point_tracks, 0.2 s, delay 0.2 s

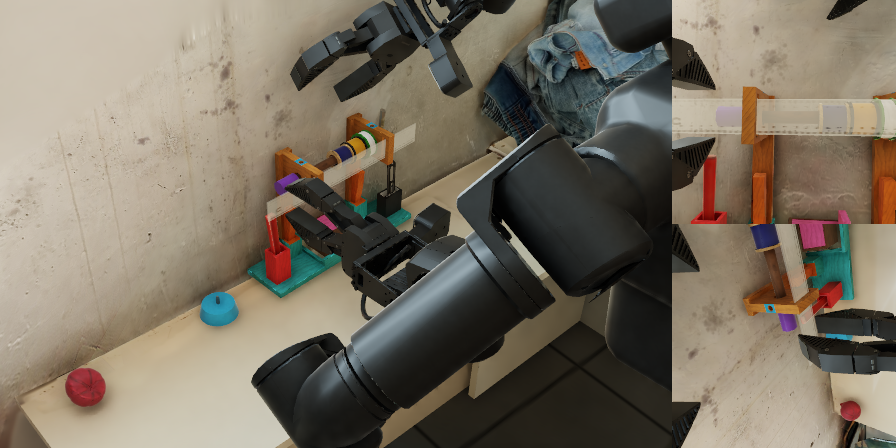R -39 -183 1214, -74 49 45, -52 -1 -85, 108. L -57 -33 1226, -70 -46 55, -1 78 63, 45. Camera 904, 0 -79 -61
0: (372.7, 45.8, 1.160)
1: (332.1, 101.4, 1.269)
2: (282.5, 88.9, 1.160)
10: (356.0, 240.4, 1.160)
11: (296.9, 218.9, 1.246)
12: (296.3, 183.0, 1.206)

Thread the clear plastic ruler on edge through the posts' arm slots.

0: (372.8, 45.7, 1.160)
1: (332.1, 101.3, 1.269)
2: (282.6, 88.8, 1.160)
10: (355.2, 250.1, 1.145)
11: (295.4, 228.5, 1.232)
12: (294.6, 191.1, 1.190)
